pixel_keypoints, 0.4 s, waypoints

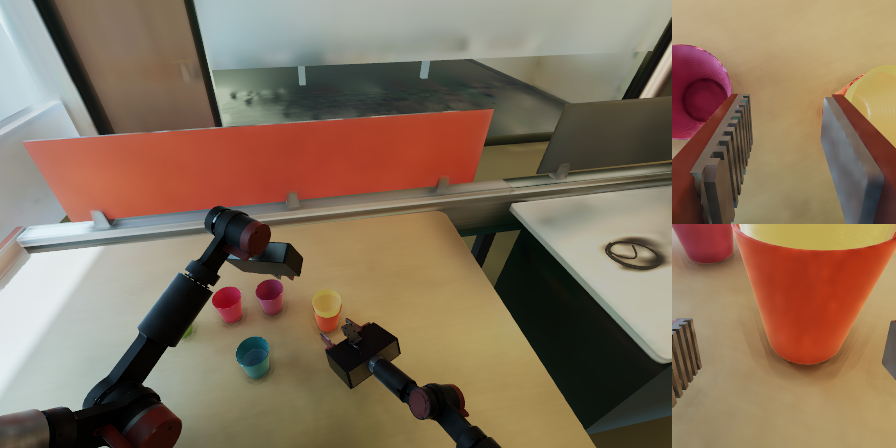R 3 271 813, -51 -16 84, 83 -35 44, 70. L -126 125 789, 23 44 87, 96 3 -27, 26. Base. Camera 783, 0 -78 -63

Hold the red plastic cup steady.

R527695514485671511513645511 L429550500457577501442574499 B500500500
